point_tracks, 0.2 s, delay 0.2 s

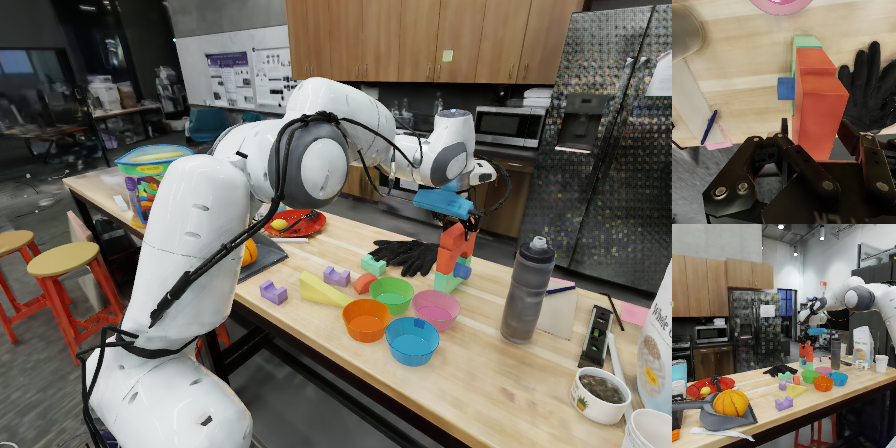R 328 27 901, 23 78 59, -70 -29 66, 59. Camera 611, -4 -90 -44
0: (455.6, 197.5, 0.831)
1: (470.6, 238.3, 0.875)
2: (443.3, 229.5, 0.927)

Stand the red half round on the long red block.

0: (436.9, 180.2, 0.810)
1: (452.6, 223.6, 0.853)
2: (427.1, 214.7, 0.906)
